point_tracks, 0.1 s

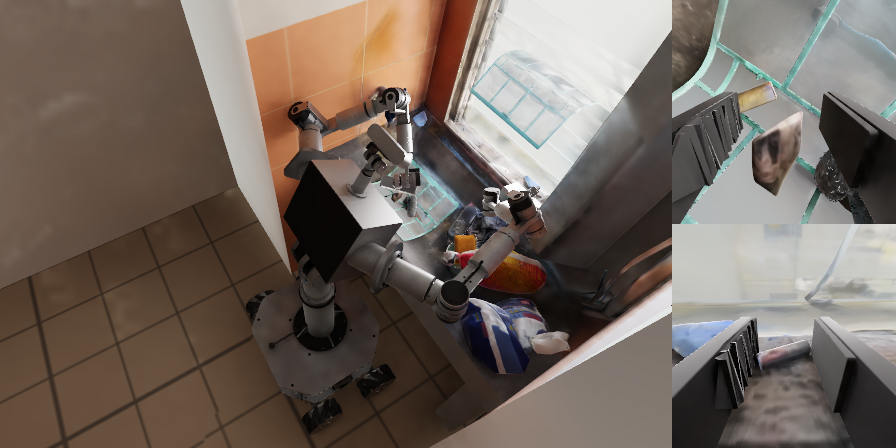R 785 -114 1607, 83 -25 50, 50 72 -47, 39. L 274 -154 1794, 19 0 98, 94 28 -18, 56. Camera 1440, 0 -55 -84
0: (521.3, 201.3, 1.548)
1: (534.9, 189.1, 1.621)
2: (546.1, 199.7, 1.593)
10: (398.9, 185.4, 1.676)
11: (408.7, 190.3, 1.787)
12: (391.4, 185.7, 1.801)

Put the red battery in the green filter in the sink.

0: (521.3, 201.3, 1.547)
1: (535.1, 189.3, 1.620)
2: (545.8, 199.5, 1.594)
10: (398.8, 185.4, 1.676)
11: (408.6, 190.4, 1.787)
12: (391.4, 185.7, 1.801)
